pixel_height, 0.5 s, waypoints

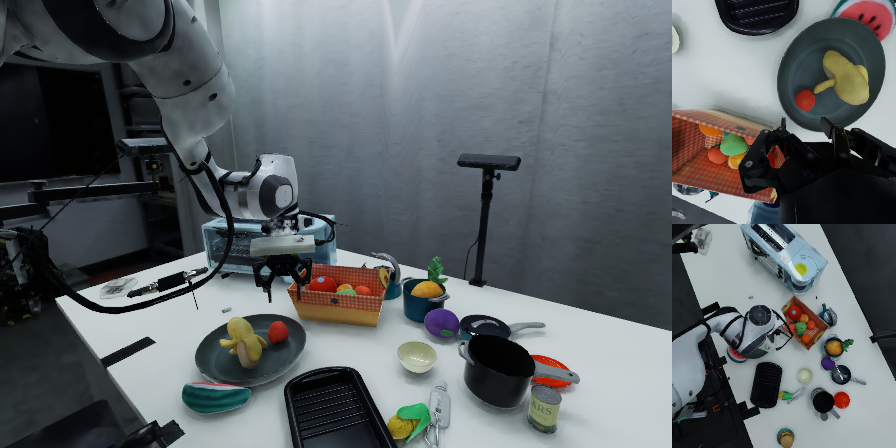R -146 387 736, -3 100 -2, -99 -3 -11, 65. Camera 499, -1 27 96, 100 5 0

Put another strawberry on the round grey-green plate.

R305277140500562471501
